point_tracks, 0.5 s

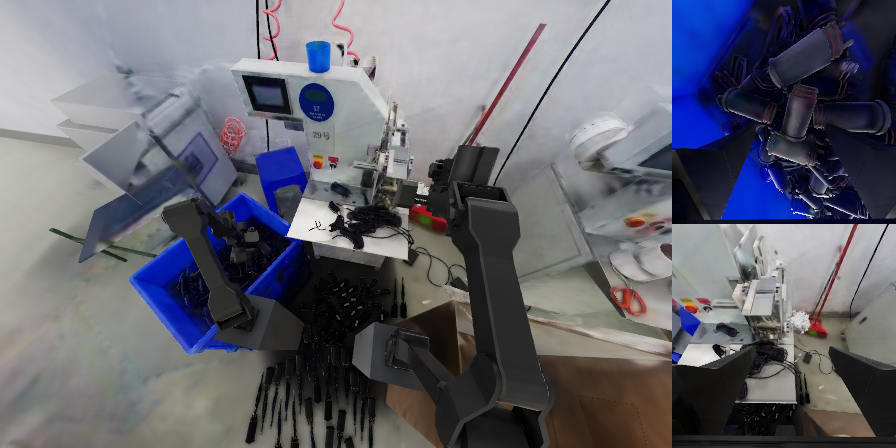R 242 -75 506, 15 -29 94, 98 17 -11, 86. L -436 109 945, -9 37 92, 25 91 -34, 82. Camera 664, 0 -54 -84
0: (446.9, 203.8, 0.393)
1: (408.4, 191.8, 0.512)
2: (450.5, 198.2, 0.501)
10: (236.5, 239.0, 0.835)
11: (246.9, 256.6, 0.928)
12: (245.0, 236.8, 0.963)

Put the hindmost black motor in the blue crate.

0: (446.9, 203.7, 0.393)
1: (408.4, 191.7, 0.512)
2: (450.6, 198.1, 0.500)
10: (233.8, 236.2, 0.811)
11: (244.6, 254.2, 0.906)
12: (242.9, 234.2, 0.939)
